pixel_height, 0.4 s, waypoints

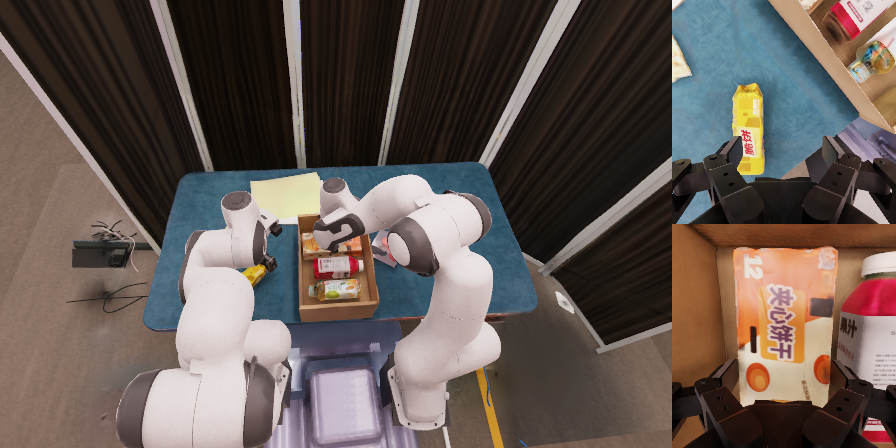R 15 1132 649, 1 100 0, 9 0 -100, 85. L -216 993 489, 1 100 0, 80 0 -61, 76. Camera 1198, 2 84 54, 100 -2 0

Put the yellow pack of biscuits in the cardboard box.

R333241070500500500500 L260262206500500500499
